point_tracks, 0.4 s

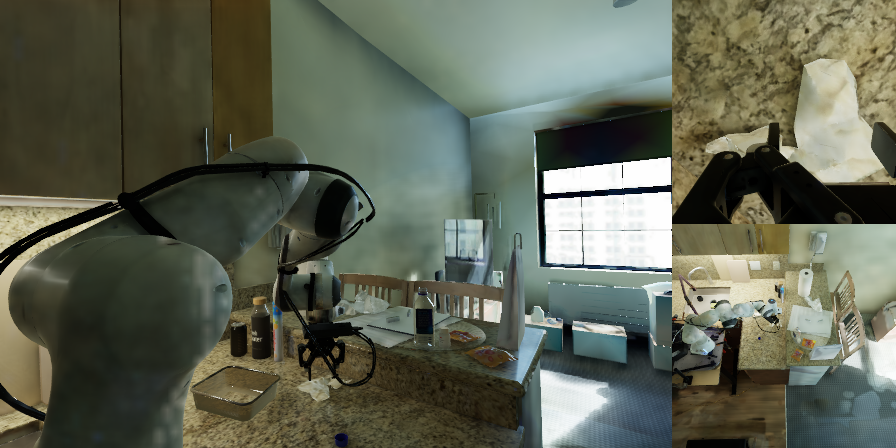R -41 454 968, 2 100 -3, -98 2 -20, 70. Camera 490, -2 -100 1
0: (321.2, 336.1, 0.972)
1: (336.9, 375.4, 0.977)
2: (307.0, 378.7, 0.959)

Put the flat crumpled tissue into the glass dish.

0: (320.5, 337.9, 0.965)
1: (335.6, 376.1, 0.979)
2: (306.4, 381.4, 0.948)
